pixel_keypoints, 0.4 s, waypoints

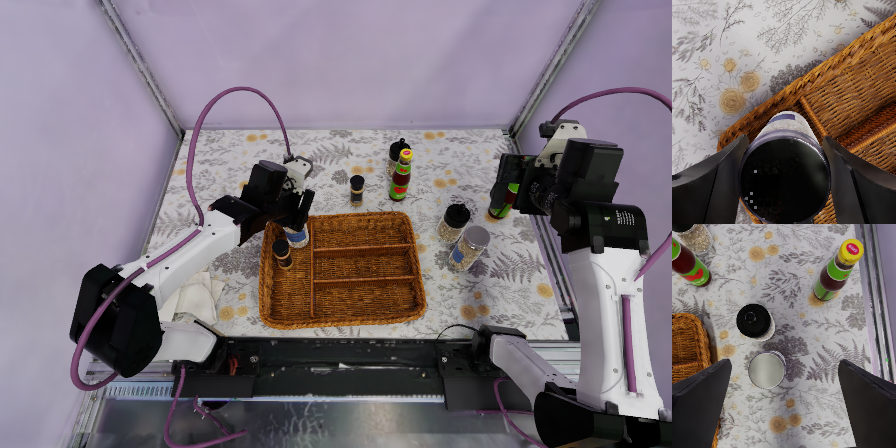R 360 -63 667, 10 -39 91, 99 8 -7, 85. L -100 -30 837, 36 -19 91, 87 42 -26, 58. Camera 855, -2 -50 -86

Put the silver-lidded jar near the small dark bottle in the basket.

R709486500651450501709456500 L435501508470497511449481506
